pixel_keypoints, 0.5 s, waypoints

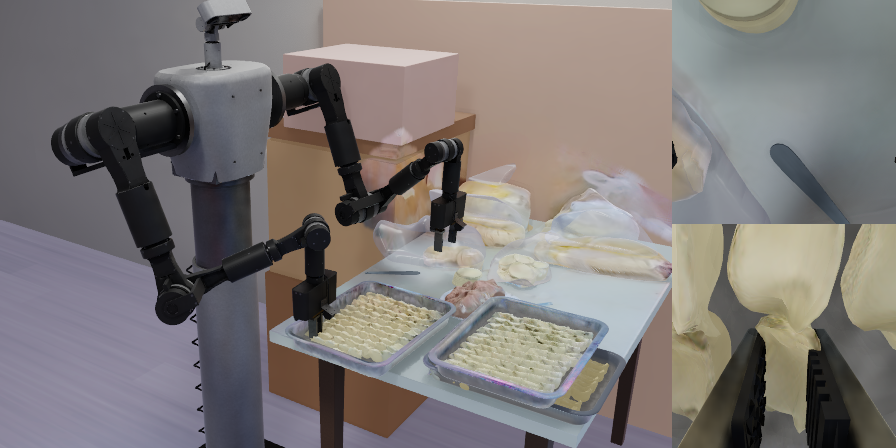R -51 268 1845, 0 94 35, -51 30 -81, 13. L 316 54 2156, -3 93 35, -58 27 -77, 80. Camera 912, 0 -94 -34

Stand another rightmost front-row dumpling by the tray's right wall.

R479586496482649495477655498
